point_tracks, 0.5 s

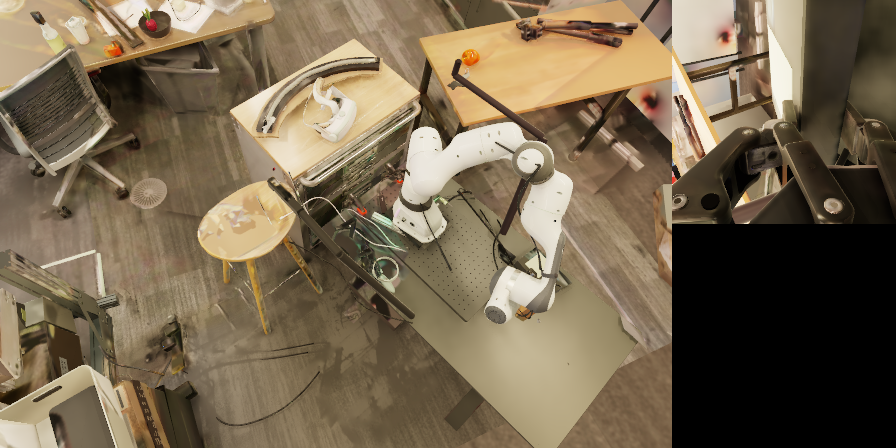R 716 188 1608, 63 -30 71, -44 62 65, 35. Camera 1584, 0 -46 -89
0: (516.9, 287.4, 1.522)
1: (533.0, 270.3, 1.590)
2: (522.2, 278.2, 1.626)

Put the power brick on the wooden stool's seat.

0: (518.1, 284.7, 1.507)
1: (531.2, 270.1, 1.585)
2: (527.2, 273.0, 1.598)
